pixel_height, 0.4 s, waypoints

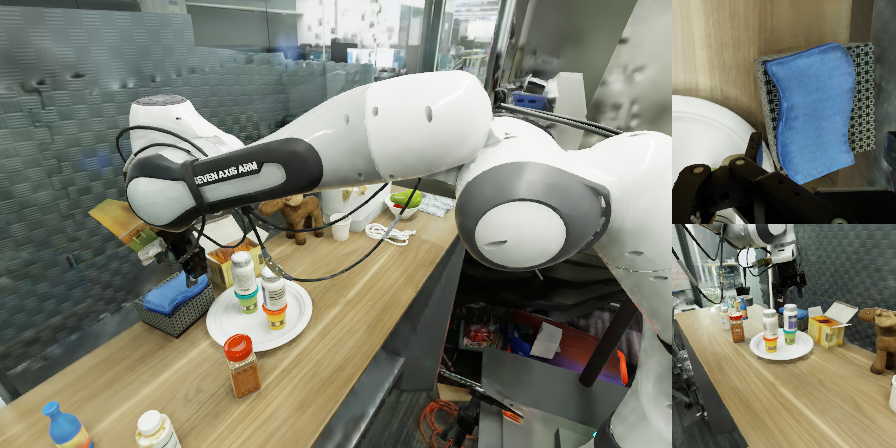R -313 412 527, -20 97 10, -81 -22 55, 82. Camera 530, 0 49 87, 100 0 0

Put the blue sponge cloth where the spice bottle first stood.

R177291072500494500501
